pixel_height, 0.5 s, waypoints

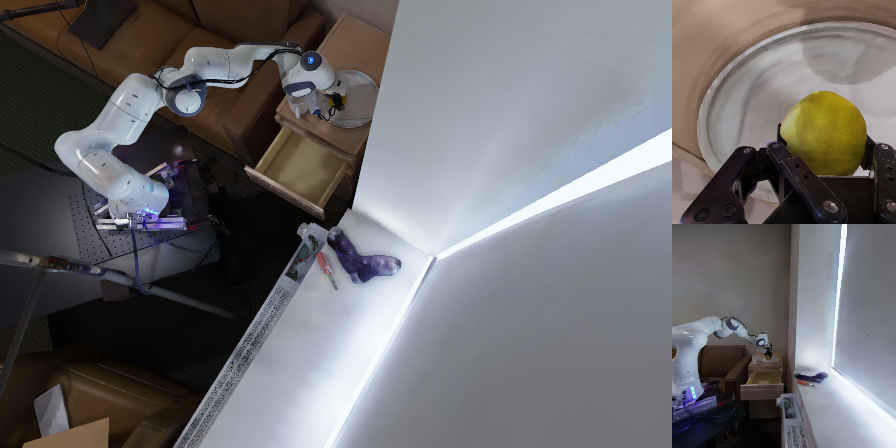R 15 1412 838, 27 95 16, -35 -6 94, 60. Camera 1452, 0 98 22, 100 0 0

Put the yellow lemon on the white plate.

R341101027500502501459
